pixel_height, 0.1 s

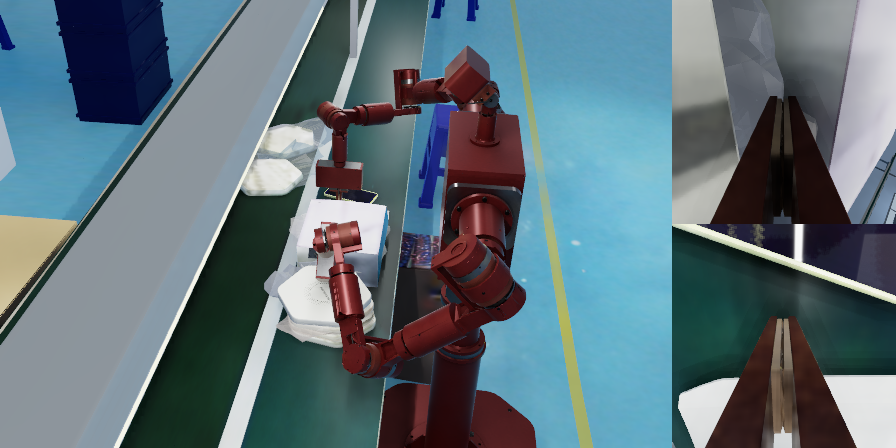R 10 1288 1998, 0 100 1, 99 1 -14, 0. L -10 1201 1594, 9 71 70, 9 -71 70, 0. Camera 1300, 0 56 83, 100 0 0

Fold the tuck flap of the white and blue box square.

R339204012499500500500 L332258099500500500500
